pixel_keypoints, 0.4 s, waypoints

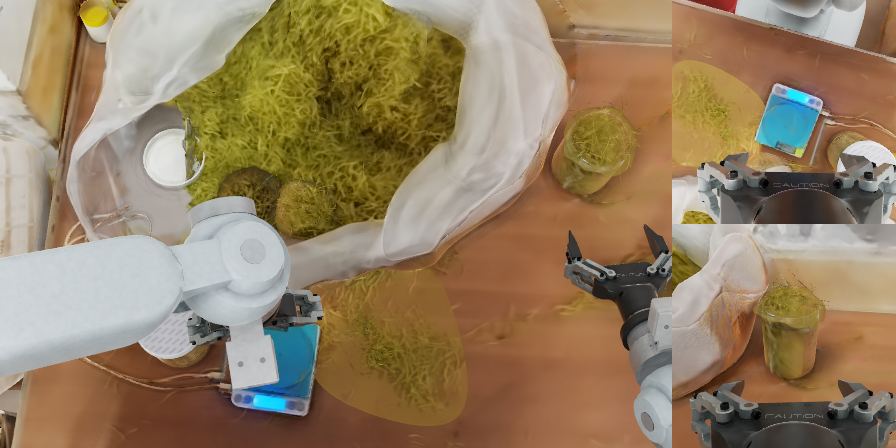R 363 6 1223, -6 -67 74, 100 -8 1, 101. L -88 124 1059, 0 29 96, -98 19 -6, 101. Camera 1250, 0 -29 -96

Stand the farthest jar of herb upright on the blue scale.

R780509541712419532801410532 L425631498380676498485648498
